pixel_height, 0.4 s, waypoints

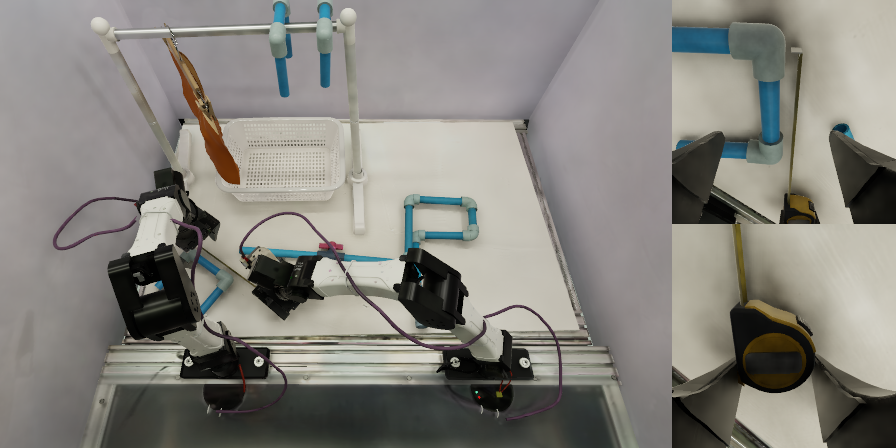R -121 942 314, -35 90 26, 59 0 81, 54. L -346 884 426, -20 97 13, 54 0 84, 86. Camera 967, 0 87 49, 100 0 0

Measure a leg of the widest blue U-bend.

R288300025500500500520 L199250083500500500501
